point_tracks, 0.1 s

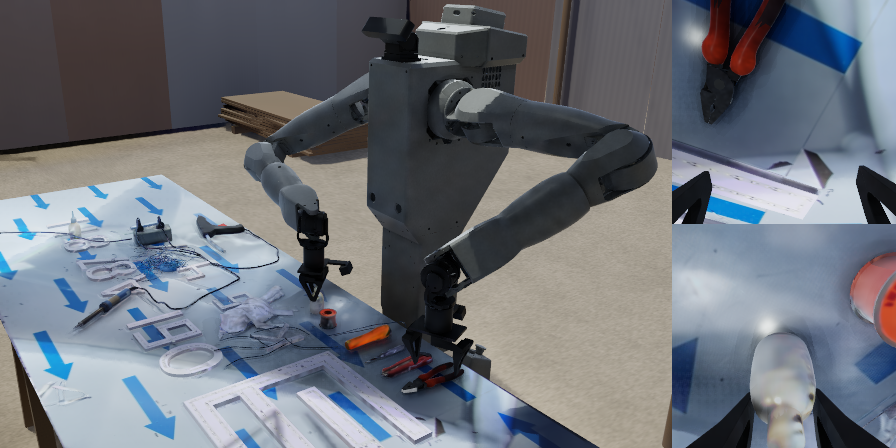R -60 194 1871, 0 94 34, -22 33 -92, 35. L 214 299 1449, 0 94 34, 85 18 -50, 90. Base. Head 0 54. Camera 877, 0 -94 -34
0: (313.7, 254.2, 1.830)
1: (316.8, 290.2, 1.897)
2: (311.7, 298.8, 1.846)
10: (438.9, 313.9, 1.407)
11: (460.3, 371.4, 1.422)
12: (412.9, 357.0, 1.476)
base: (0.000, 0.000, 0.000)
head: (0.000, 0.941)

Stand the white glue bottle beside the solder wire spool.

0: (313.8, 255.2, 1.829)
1: (315.3, 293.9, 1.879)
2: (313.5, 297.0, 1.861)
10: (438.8, 313.9, 1.407)
11: (460.4, 371.4, 1.422)
12: (412.9, 357.1, 1.476)
head: (0.000, 0.940)
